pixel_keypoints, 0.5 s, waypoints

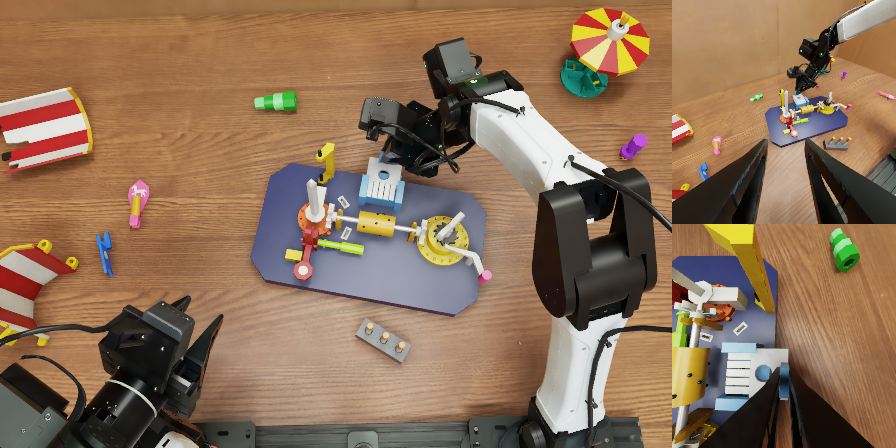R 82 -107 900, -51 21 83, 17 -92 34, 8. L -146 99 608, 43 -62 65, 88 46 -14, 39. Camera 886, 0 -33 -94

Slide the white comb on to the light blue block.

R601364497552412500554395497 L289778500389659500339616501
